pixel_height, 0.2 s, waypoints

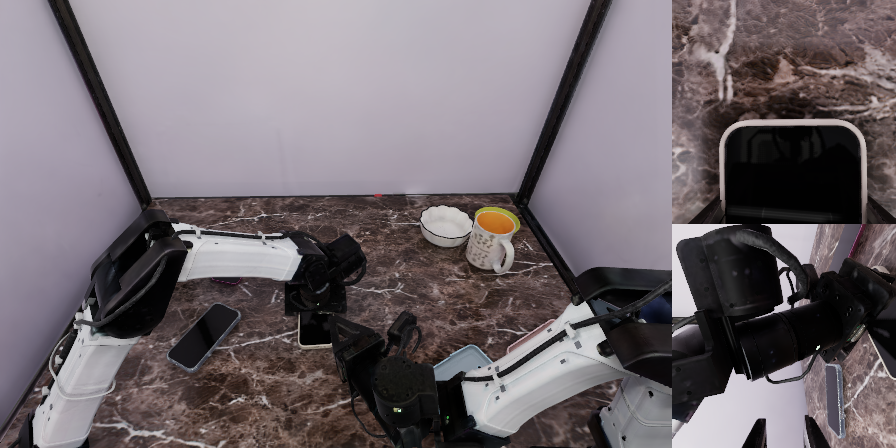R -3 507 343, -49 11 87, 12 99 -6, 24. L -51 650 498, -4 91 41, 100 2 6, 75. Camera 666, -1 64 76, 100 1 0

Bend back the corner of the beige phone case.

R333324157499501500499 L315295050501499499480
